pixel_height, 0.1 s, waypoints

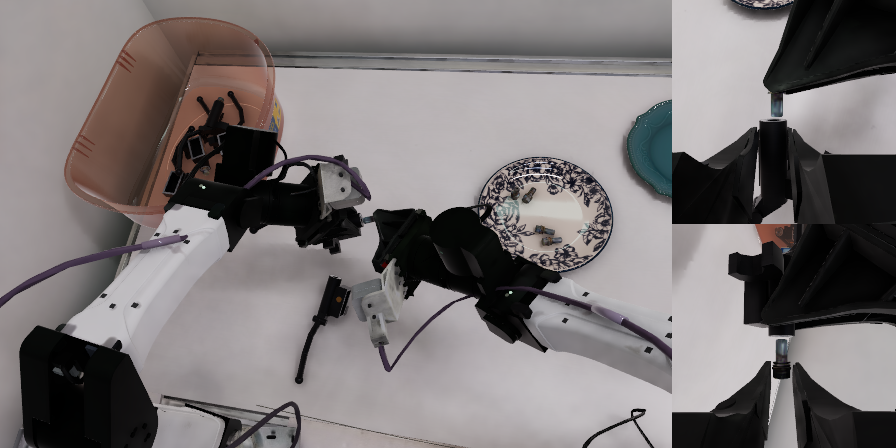R -51 697 317, -81 37 46, -19 -90 38, 15. L -94 702 330, 81 58 13, 11 7 -99, 22. Camera 876, -15 90 42, 99 16 0

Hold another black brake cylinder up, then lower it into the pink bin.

R380228175499500500485 L354223172499500501478
